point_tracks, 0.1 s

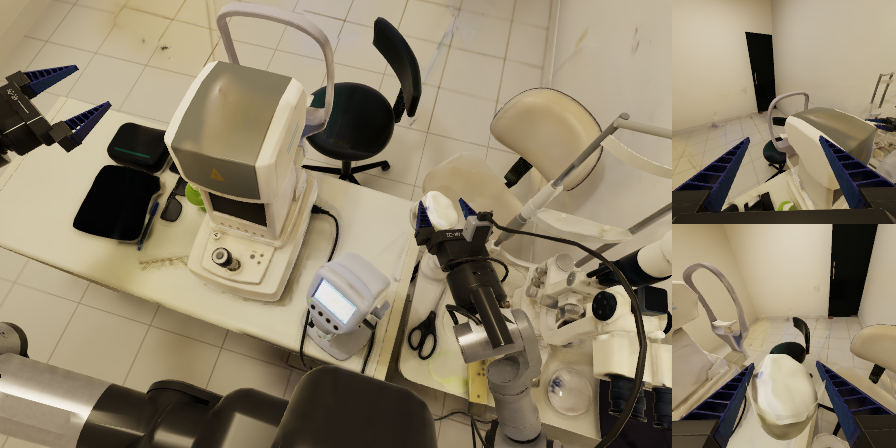R 222 -43 814, -17 -85 49, 98 -7 21, 90. L -406 -224 635, 72 -62 30, 69 67 -27, 103. Camera 1028, 0 -37 -93
0: (460.8, 254.6, 0.755)
1: (417.6, 205.1, 0.803)
2: (465.7, 201.8, 0.826)
10: (16.2, 127.0, 0.599)
11: (107.3, 108.9, 0.618)
12: (68.5, 65.7, 0.652)

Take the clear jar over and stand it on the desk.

0: (461.2, 243.2, 0.755)
1: (415.6, 198.6, 0.807)
2: (458.0, 192.6, 0.830)
10: (16.1, 126.9, 0.599)
11: (107.3, 109.1, 0.618)
12: (68.3, 65.5, 0.652)
